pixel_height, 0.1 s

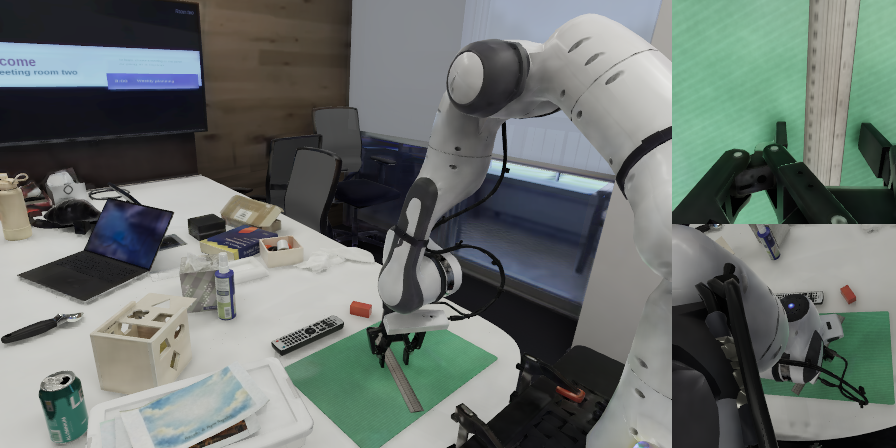R 154 651 842, 1 100 0, -98 1 -20, 55. Camera 662, 1 34 94, 100 -2 0

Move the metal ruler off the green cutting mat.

R394362011500500500460
